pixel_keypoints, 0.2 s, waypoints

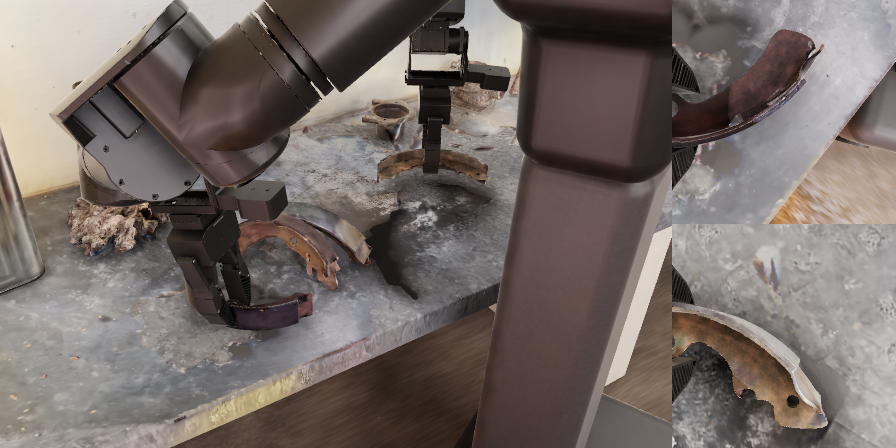R 173 -111 1243, 1 83 56, -6 56 -83, 35. L -140 116 902, 21 86 47, -37 51 -77, 34. Camera 635, 0 -83 -56

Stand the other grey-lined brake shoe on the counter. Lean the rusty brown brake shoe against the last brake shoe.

R597287482591377472592385495 L366477474390600492397588463
